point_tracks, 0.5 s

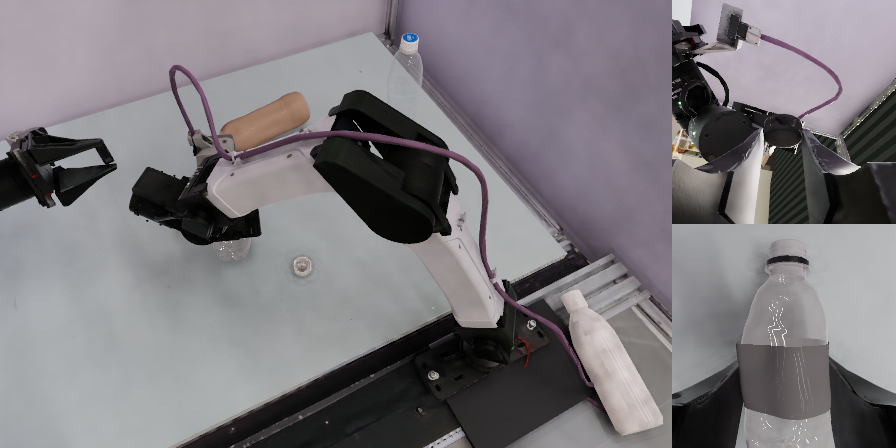R -177 -4 809, -3 -20 98, 100 -9 1, 58. L -310 -89 618, 85 -44 30, -23 -81 -54, 29. Camera 700, 0 -56 -83
0: (217.4, 237.7, 0.692)
1: (209.7, 223.6, 0.809)
2: (255.3, 219.5, 0.810)
10: (0.4, 194.6, 0.582)
11: (88.4, 138.7, 0.605)
12: (107.2, 172.1, 0.631)

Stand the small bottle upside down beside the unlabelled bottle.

0: (234.1, 166.6, 0.637)
1: (231.8, 188.4, 0.753)
2: (252.1, 176.1, 0.759)
10: (3.3, 194.9, 0.583)
11: (96.5, 149.1, 0.615)
12: (104.1, 162.6, 0.626)
